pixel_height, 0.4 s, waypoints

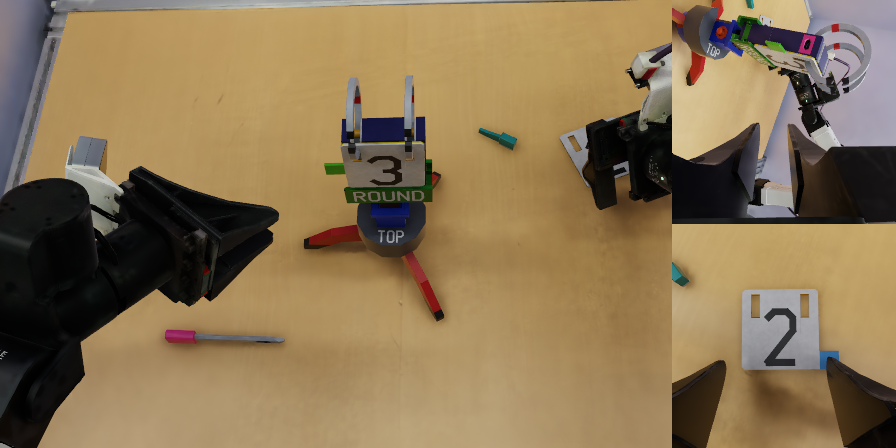R 253 805 459, -28 58 76, 94 2 33, 84. L -130 587 286, 55 46 70, 32 -89 33, 25. Camera 854, -9 90 43, 99 10 0

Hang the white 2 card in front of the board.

R620151052503499500501 L251213279502499497499
